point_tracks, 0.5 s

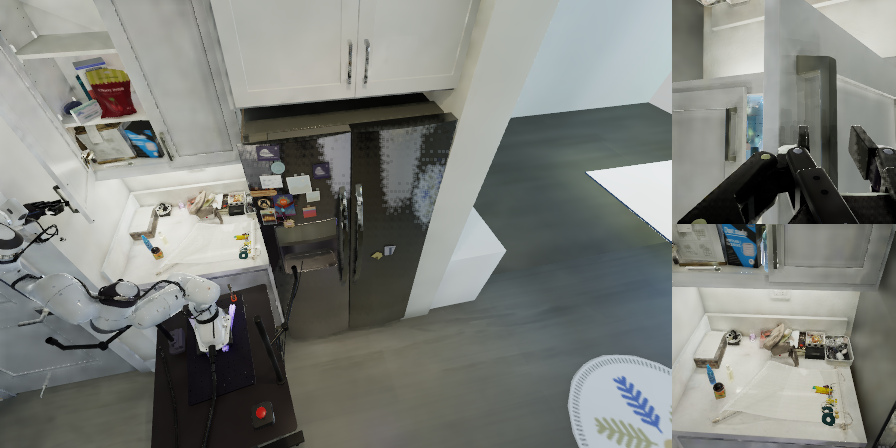R -1107 -84 1267, 21 -36 91, -97 -17 16, 33. Camera 1503, 0 -69 -72
0: (29.6, 213.0, 1.158)
1: (67.6, 204.2, 1.263)
2: (56.8, 202.2, 1.272)

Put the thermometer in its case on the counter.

0: (53.4, 201.6, 1.102)
1: (85.0, 199.5, 1.223)
2: (70.7, 200.9, 1.218)
